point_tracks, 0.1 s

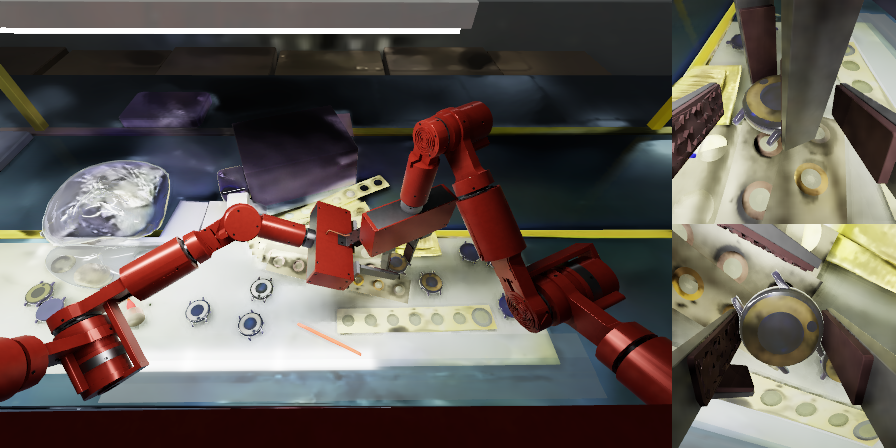R 124 77 658, 0 63 77, 90 -33 28, 48. L 108 73 653, 90 26 33, 1 77 -63, 66. Base. Head 0 50. Camera 617, 0 -64 -77
0: (406.3, 224.4, 0.565)
1: (382.0, 267.4, 0.649)
2: (409.9, 255.4, 0.668)
10: (335.7, 245.4, 0.613)
11: (391.4, 278.2, 0.626)
12: (386.6, 242.6, 0.680)
base: (0.000, 0.000, 0.000)
head: (0.000, 0.873)

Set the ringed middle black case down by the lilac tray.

0: (406.3, 224.4, 0.565)
1: (383.2, 267.0, 0.649)
2: (408.7, 256.0, 0.667)
10: (337.3, 246.1, 0.613)
11: (392.8, 278.8, 0.626)
12: (388.0, 243.4, 0.681)
head: (0.000, 0.871)
